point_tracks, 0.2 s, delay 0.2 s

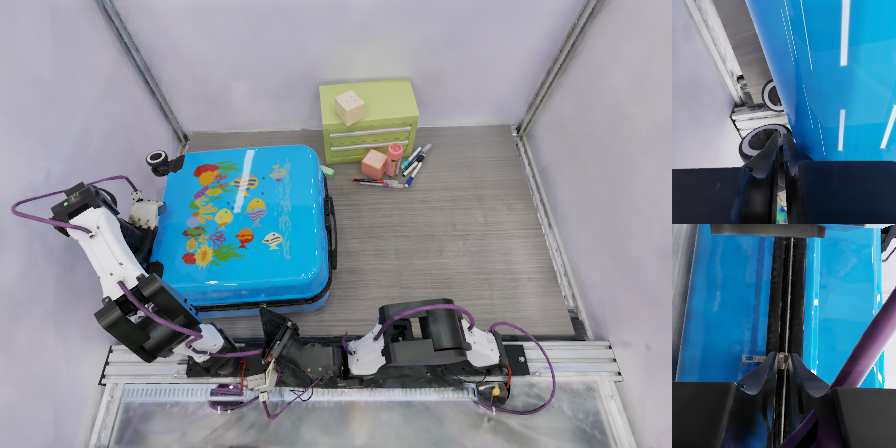R -167 211 848, -88 -37 31, -8 -52 -85, 11. L -432 106 837, 4 39 92, 98 14 -10, 0. Camera 951, -4 -50 -87
0: (308.1, 340.0, 0.811)
1: (265.2, 317.9, 0.862)
2: (261.8, 313.7, 0.835)
10: (114.6, 254.1, 0.726)
11: (150.1, 271.2, 0.836)
12: (141.9, 269.8, 0.838)

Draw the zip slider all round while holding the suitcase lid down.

0: (319.0, 315.3, 0.835)
1: (286.1, 282.9, 0.894)
2: (284.4, 279.6, 0.877)
10: (126.1, 255.7, 0.727)
11: (161.7, 275.8, 0.833)
12: (153.5, 275.3, 0.835)
